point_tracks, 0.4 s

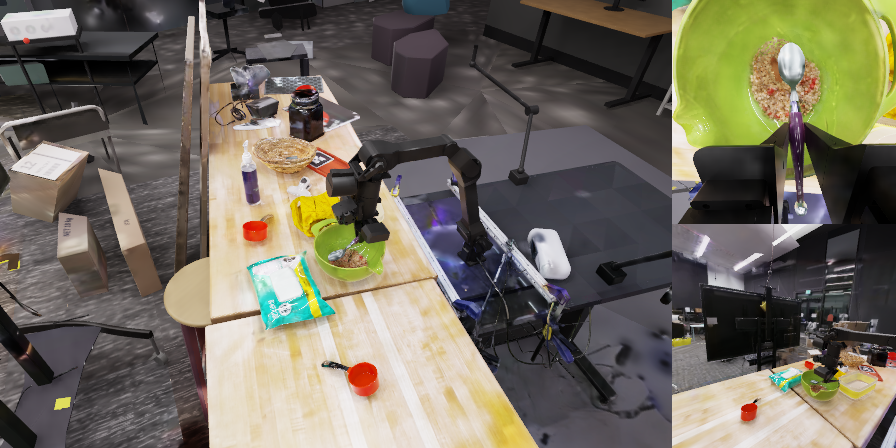R 65 35 1122, -9 78 62, -35 -61 71, 13. Camera 831, 0 -77 -64
0: (366.7, 200.1, 1.048)
1: (362.9, 241.0, 1.110)
2: (358.0, 233.2, 1.133)

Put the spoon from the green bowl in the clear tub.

0: (374.8, 174.8, 1.043)
1: (362.5, 213.9, 1.113)
2: (361.9, 209.0, 1.128)
